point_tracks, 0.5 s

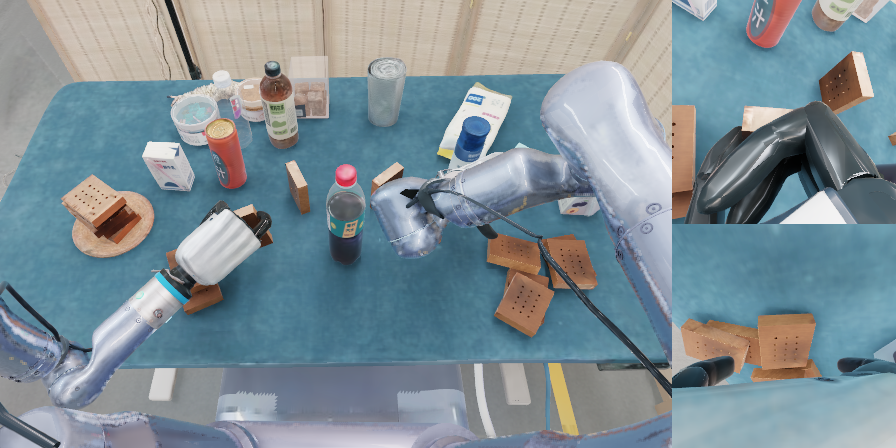R 270 -14 735, 38 72 58, 27 -69 67, 81, tips -15 81 130, -23 150 139, -27 79 86, -39 82 70, -56 79 65. L -161 2 709, 5 -23 97, 89 -44 -15, 66, tips 11 88 124, 28 143 140, 30 80 88, 41 82 68, 57 79 64. Camera 712, -2 -54 -84
0: (480.8, 159.5, 0.665)
1: (493.1, 236.9, 0.701)
2: (494.6, 196.8, 0.769)
3: (-0.015, 0.081, 0.130)
4: (-0.023, 0.150, 0.139)
5: (-0.027, 0.079, 0.086)
6: (-0.039, 0.082, 0.070)
7: (-0.056, 0.079, 0.065)
10: (215.2, 245.2, 0.593)
11: (261.0, 213.6, 0.703)
12: (216.7, 236.2, 0.716)
13: (0.011, 0.088, 0.124)
14: (0.028, 0.143, 0.140)
15: (0.030, 0.080, 0.088)
16: (0.041, 0.082, 0.068)
17: (0.057, 0.079, 0.064)

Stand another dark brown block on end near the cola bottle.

0: (475.2, 188.0, 0.700)
1: (513.7, 255.1, 0.711)
2: (506.1, 217.9, 0.786)
10: (246.0, 246.9, 0.633)
11: (272.4, 217.4, 0.744)
12: (249.6, 221.4, 0.748)
